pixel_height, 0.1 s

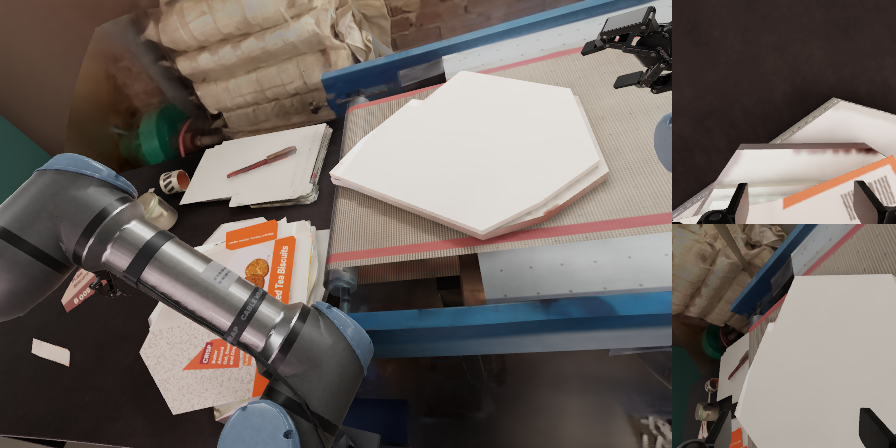R 276 460 594, -58 48 66, 56 82 -11, 88. L -883 720 587, 1 100 1, 40 -1 92, 74. Camera 899, -27 73 63, 94 35 0

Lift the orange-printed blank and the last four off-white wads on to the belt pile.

R586071440498498500500 L136284182504499499498
